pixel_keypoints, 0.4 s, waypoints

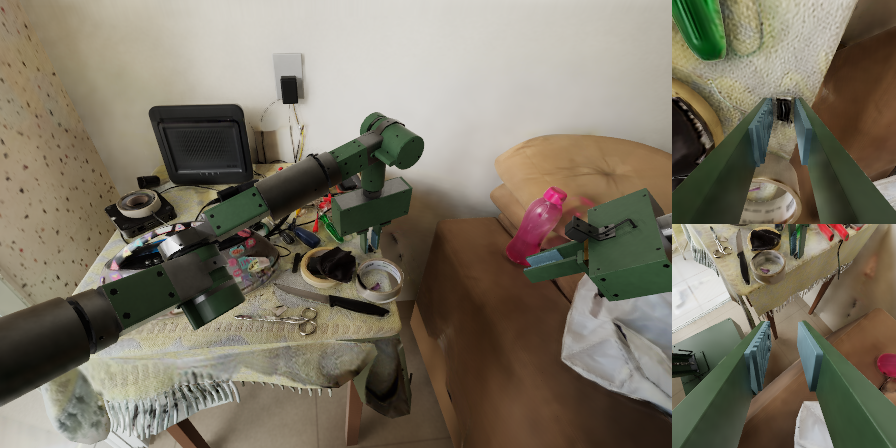R 310 67 492, -55 39 74, 51 -55 66, 24. L 75 46 717, 4 70 71, 92 -31 26, 20. Base. Head 0 40. Camera 509, 0 -77 -64

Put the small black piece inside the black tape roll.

R795524500698578503701553497 L535473503542527505524537502 E500500
